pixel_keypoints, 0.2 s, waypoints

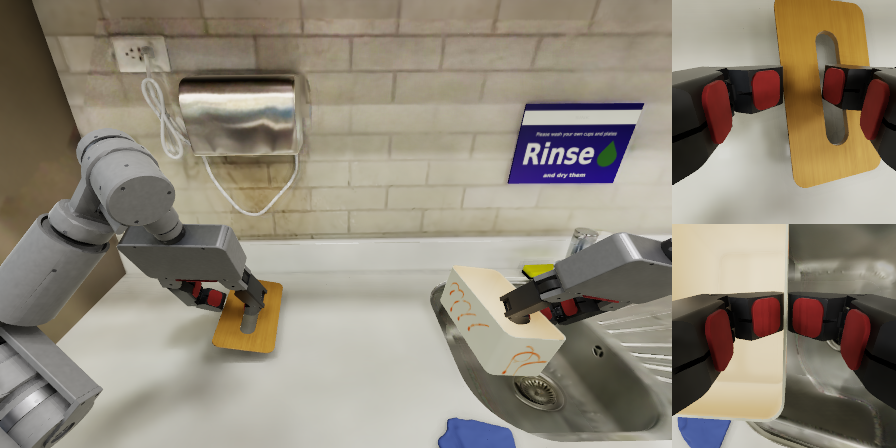R 381 196 671, -31 54 78, 95 19 25, 1. L -248 187 735, 4 60 80, 99 5 -9, 19. Base. Camera 547, -1 -90 -44

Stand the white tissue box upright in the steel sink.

R734609499680638501686640499 L374586500399622500387620499
